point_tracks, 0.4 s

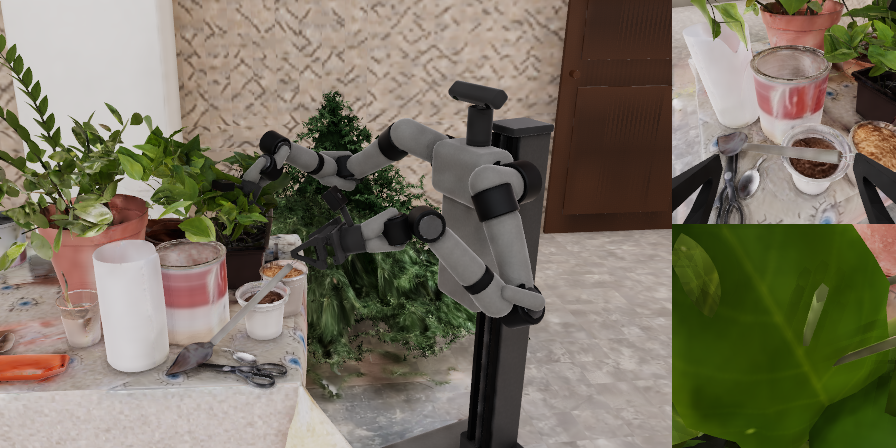R -269 17 1712, -42 90 -13, -77 -28 58, 27. L -62 44 1383, -90 13 41, 35 -32 88, 89. Base. Camera 764, 0 -94 -34
0: (249.7, 188.2, 1.727)
1: (235.2, 233.4, 1.699)
2: (222.6, 228.1, 1.726)
10: (359.6, 238.3, 1.334)
11: (315.6, 236.3, 1.431)
12: (294.6, 255.3, 1.335)
base: (0.000, 0.000, 0.000)

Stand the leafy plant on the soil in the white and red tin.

0: (247.5, 190.4, 1.728)
1: (229.7, 234.3, 1.706)
2: (222.9, 231.3, 1.721)
10: (359.7, 238.4, 1.334)
11: (315.7, 236.3, 1.432)
12: (294.6, 255.3, 1.336)
